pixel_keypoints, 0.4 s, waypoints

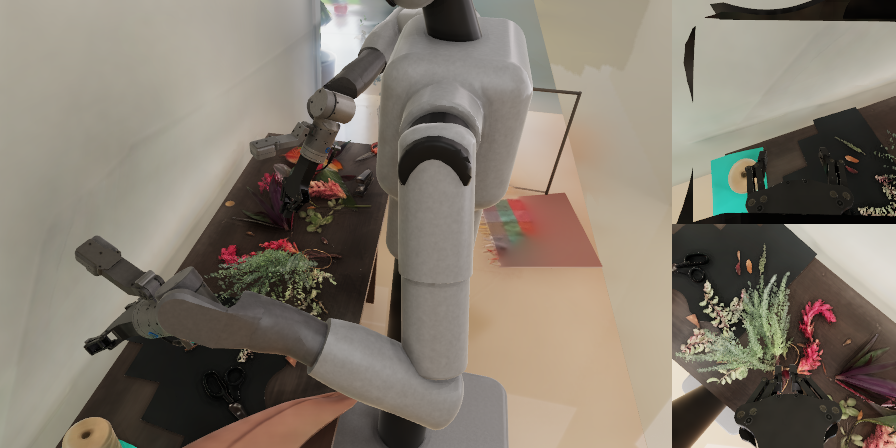R -113 -27 1114, -42 84 35, -51 -53 67, 11. L -354 161 789, -70 23 68, 48 -55 68, 72. Camera 848, 0 -78 -62

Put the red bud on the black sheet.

R435408442415487444411479441
